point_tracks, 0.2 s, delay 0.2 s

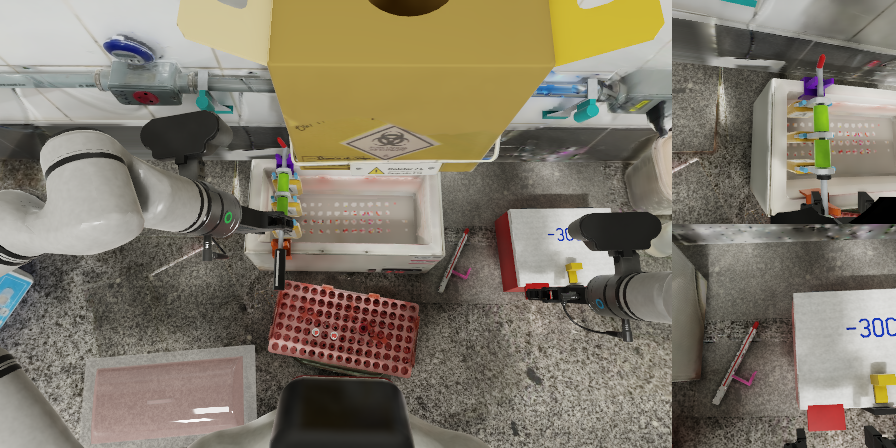R 366 118 709, 0 15 99, 100 -2 1, 59. L -97 4 637, 30 11 95, 95 -8 -29, 39. Camera 845, 0 -29 -96
0: (596.6, 295.4, 0.590)
1: (529.4, 294.2, 0.709)
2: (576.1, 293.5, 0.709)
10: (229.7, 217.1, 0.524)
11: (290.2, 225.3, 0.629)
12: (254.8, 228.4, 0.646)

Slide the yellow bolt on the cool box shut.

0: (624.3, 269.4, 0.598)
1: (558.1, 272.7, 0.717)
2: (594.3, 272.3, 0.717)
10: (229.7, 217.3, 0.524)
11: (290.4, 225.5, 0.629)
12: (254.6, 228.6, 0.646)
